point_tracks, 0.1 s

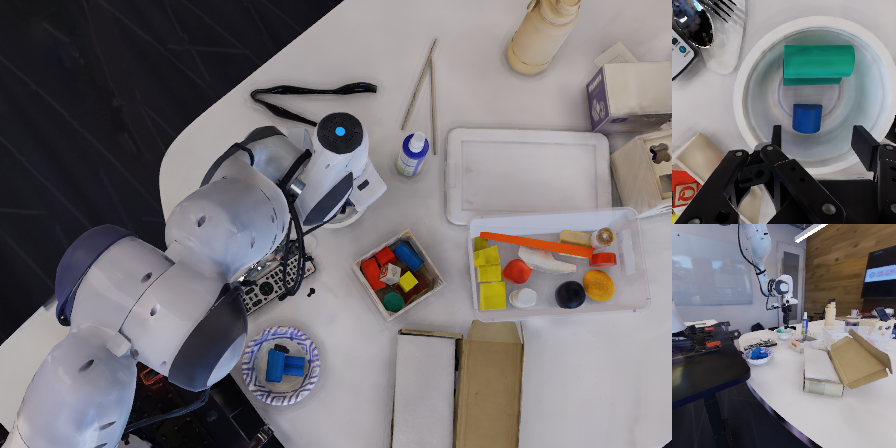R 10 -70 1378, 0 19 98, 10 -98 19, 64. Camera 1428, 0 -19 -98
0: (341.5, 171.8, 1.260)
1: (339.1, 209.1, 1.370)
2: (343.3, 167.2, 1.386)

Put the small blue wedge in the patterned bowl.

0: (342.5, 171.1, 1.283)
1: (340.4, 203.2, 1.394)
2: (343.9, 171.3, 1.407)
